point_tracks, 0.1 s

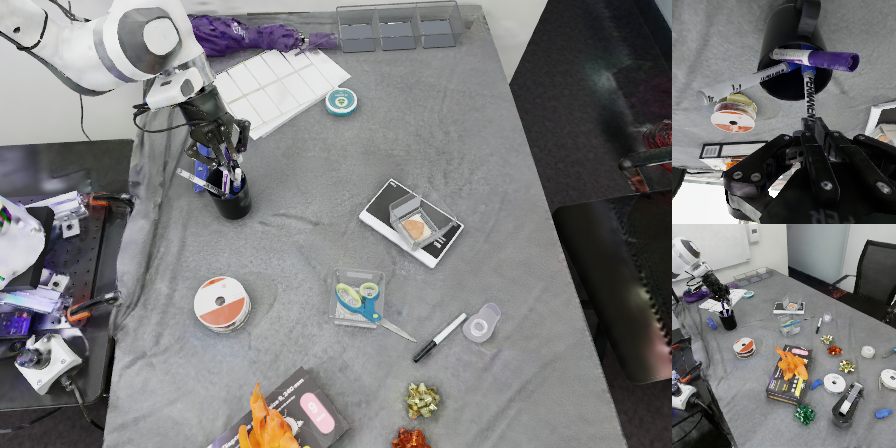R -192 -99 874, 31 79 53, 83 -49 25, 11. Camera 894, 0 -45 -89
0: (206.6, 114.7, 0.811)
1: (228.1, 176.1, 0.871)
2: (242.5, 168.6, 0.878)

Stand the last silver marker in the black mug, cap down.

0: (206.5, 114.9, 0.809)
1: (222.1, 179.4, 0.866)
2: (248.2, 165.8, 0.880)
